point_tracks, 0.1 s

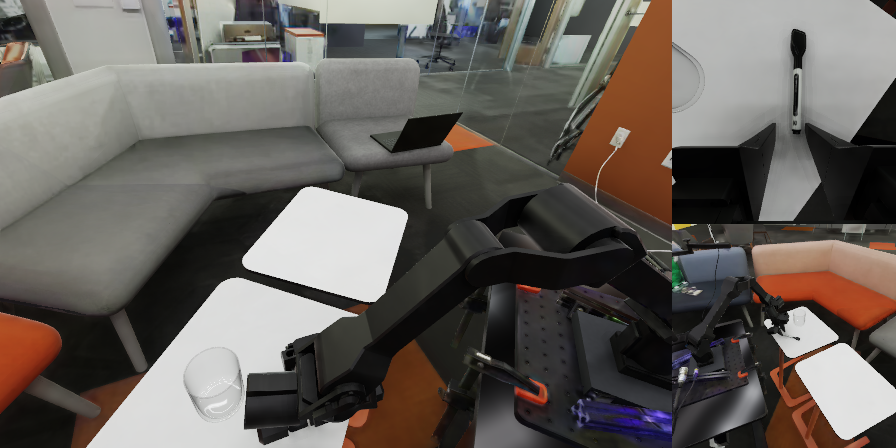R -37 289 544, -20 48 85, 93 -17 32, 33. Camera 574, 6 -80 -60
0: (325.9, 397.4, 0.442)
1: (297.6, 405.7, 0.536)
2: (328.4, 394.7, 0.553)

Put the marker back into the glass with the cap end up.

0: (325.9, 397.4, 0.442)
1: (297.5, 405.8, 0.536)
2: (328.4, 394.7, 0.553)
